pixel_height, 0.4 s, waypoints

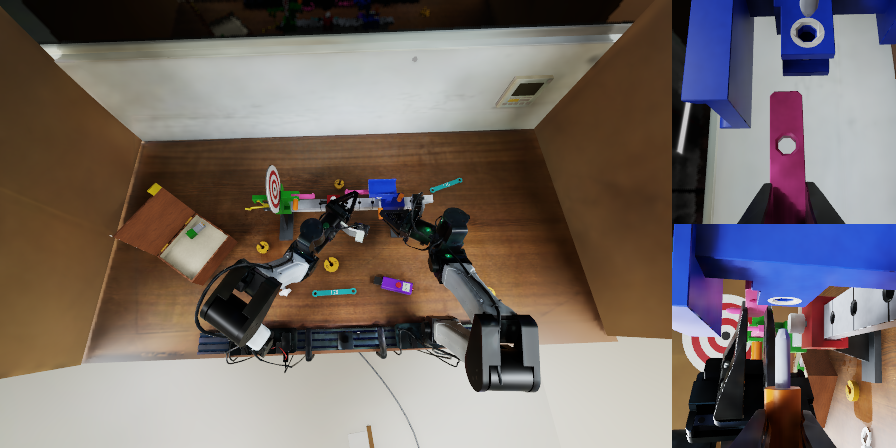R 129 702 287, -86 15 49, 17 99 1, 13. L 45 695 343, 62 -2 78, 1 100 2, 13. Camera 909, -1 94 35, 100 1 0

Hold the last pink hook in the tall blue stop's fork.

R384212207499500500487 L357199204499502500487
